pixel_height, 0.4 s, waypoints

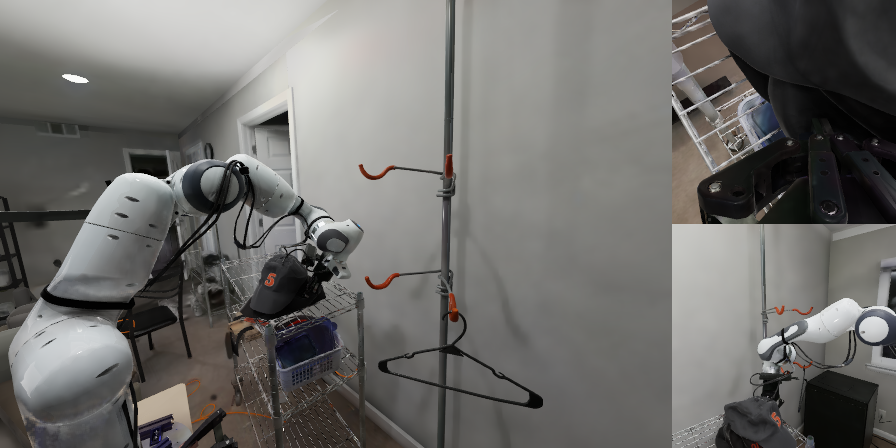R -136 410 846, -59 80 10, 0 -12 99, 0. Camera 444, -1 15 99, 100 4 0

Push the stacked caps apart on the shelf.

R289300030498509502499
